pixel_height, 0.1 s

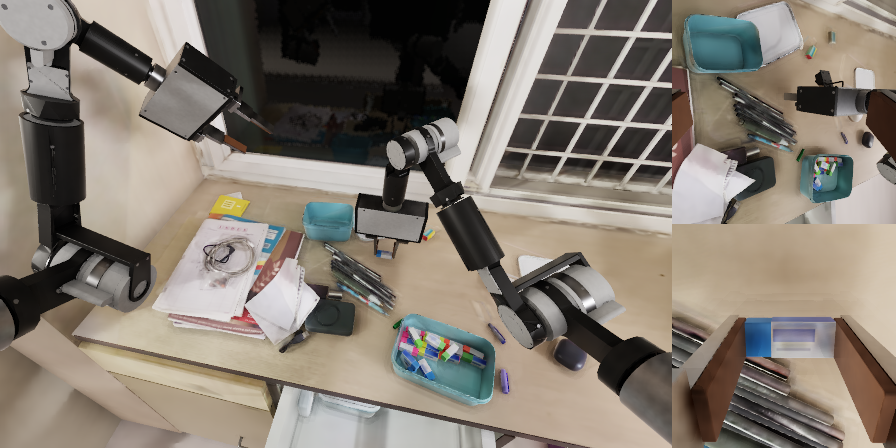R 117 573 508, 3 99 13, 97 0 -22, 35. L -152 289 532, 66 70 26, 75 -63 -22, 74. Base. Camera 629, 0 69 72, 100 0 0

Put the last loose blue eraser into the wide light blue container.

R385249063501500500465 L253137341500500500500 B500500500
